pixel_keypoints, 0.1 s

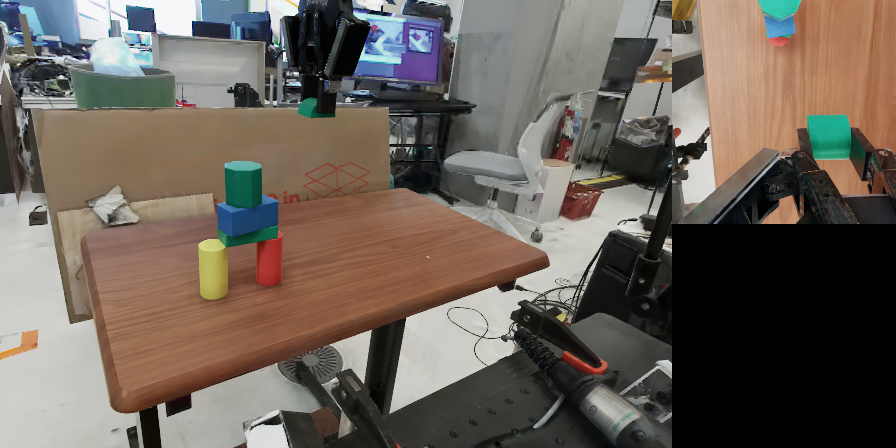R -22 -145 497, -9 91 40, -56 -38 73, 29. Camera 268, 8 -92 -39

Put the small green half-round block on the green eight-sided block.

R470129419469308444460305403
